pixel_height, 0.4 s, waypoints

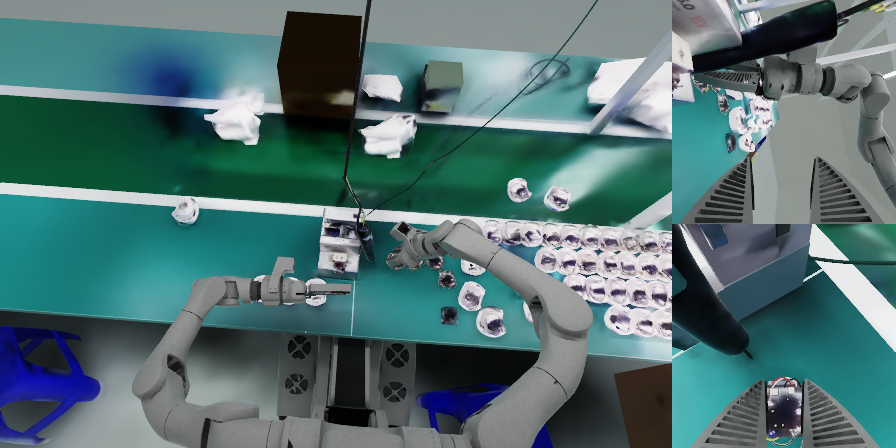R 212 1254 514, -29 93 23, 62 -1 79, 35. L 48 1129 358, 100 0 1, 0 -98 -18, 62. Camera 1306, 2 89 45, 100 -2 0

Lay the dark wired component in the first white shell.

R393255063500500501493 L346290178500500500501
